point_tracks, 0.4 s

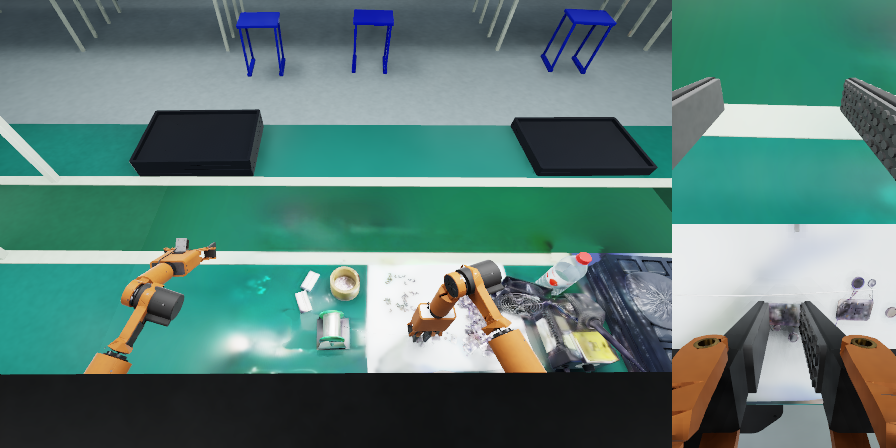R 233 315 890, 0 60 80, 100 -1 1, 21. L -397 64 941, -1 -22 98, 100 -1 0, 72. Base. Camera 925, 0 -59 -81
0: (430.1, 321.7, 0.794)
1: (412.6, 337.0, 0.890)
2: (427.2, 336.9, 0.891)
10: (182.0, 259.2, 0.824)
11: (216.6, 245.6, 0.941)
12: (185.2, 246.1, 0.941)
base: (0.000, 0.000, 0.000)

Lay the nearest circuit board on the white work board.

0: (430.0, 322.0, 0.794)
1: (410.3, 337.2, 0.890)
2: (429.4, 337.1, 0.891)
10: (181.9, 259.2, 0.824)
11: (216.6, 245.7, 0.941)
12: (185.1, 246.1, 0.941)
